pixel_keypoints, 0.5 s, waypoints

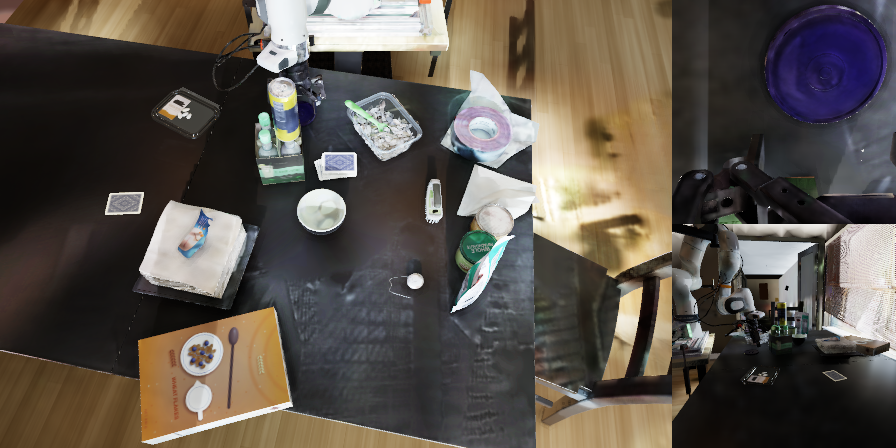R -102 -301 1171, 2 63 77, 100 -8 4, 88. Camera 950, 0 -46 -89

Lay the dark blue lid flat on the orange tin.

R460293535445352532483347532
